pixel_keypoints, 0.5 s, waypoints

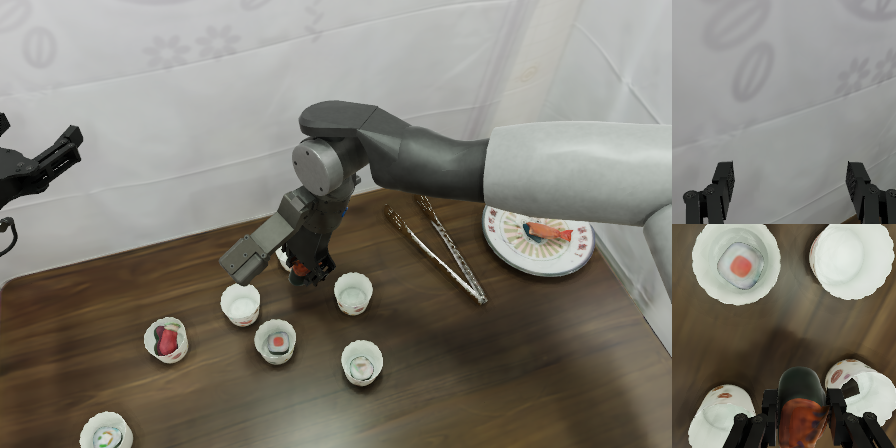R -51 67 799, -20 55 81, -68 -68 29, 31. L -292 -90 526, 22 -72 66, 97 18 -13, 72. Camera 801, 0 -56 -83

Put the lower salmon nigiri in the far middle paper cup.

R431512493429590496412563490 L128493500
